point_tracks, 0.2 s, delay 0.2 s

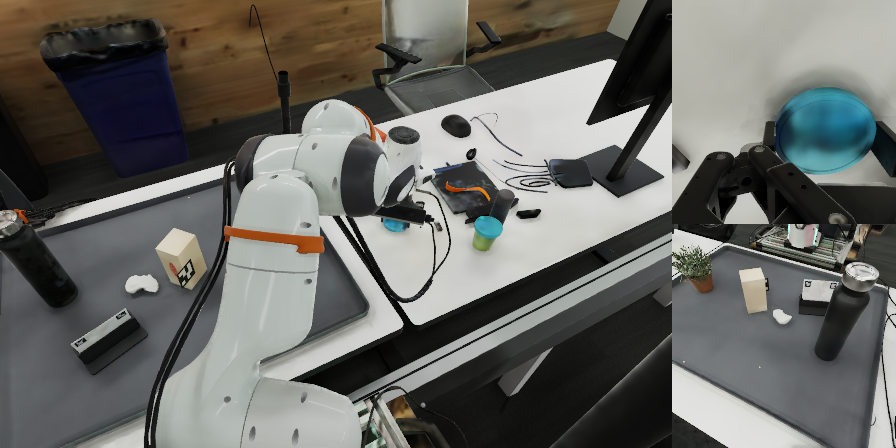R 171 -7 1225, 7 57 82, -95 -21 23, 71. Camera 892, 0 -68 -73
0: (398.0, 195.5, 1.126)
1: (411.7, 225.1, 1.215)
2: (380.3, 218.4, 1.235)

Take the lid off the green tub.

0: (398.6, 195.7, 1.132)
1: (404.1, 223.2, 1.227)
2: (386.9, 219.3, 1.236)
